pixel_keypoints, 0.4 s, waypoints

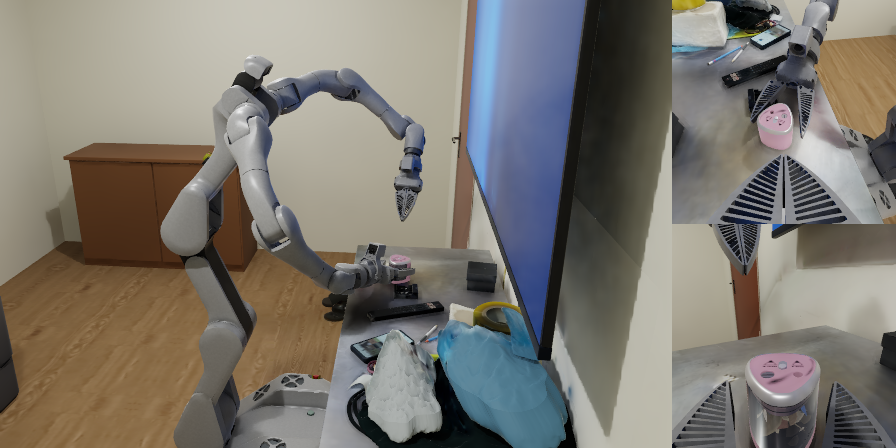R 213 147 2046, 56 -4 83, 82 21 -54, 104. L 237 -23 2126, -18 92 -35, -96 -10 25, 0. Base. Camera 887, 0 -94 -34

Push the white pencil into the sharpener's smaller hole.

R545557496544546498579560495 L571445500561490501570491499 B500500500
